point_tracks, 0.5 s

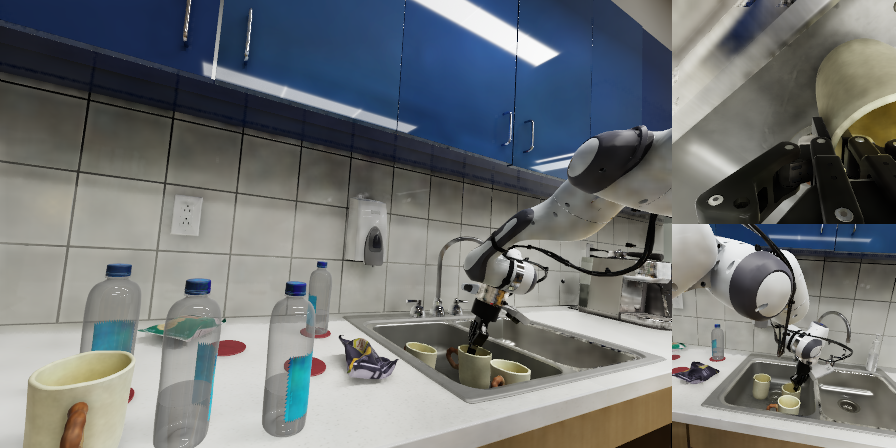R 427 403 858, -33 94 1, -28 -9 -96, 9. Camera 271, 8 -99 6
0: (483.6, 315.7, 0.856)
1: (470.1, 349.7, 0.871)
2: (471.9, 353.0, 0.844)

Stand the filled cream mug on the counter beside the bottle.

0: (484.4, 297.8, 0.859)
1: (471.1, 332.5, 0.870)
2: (472.4, 334.4, 0.851)
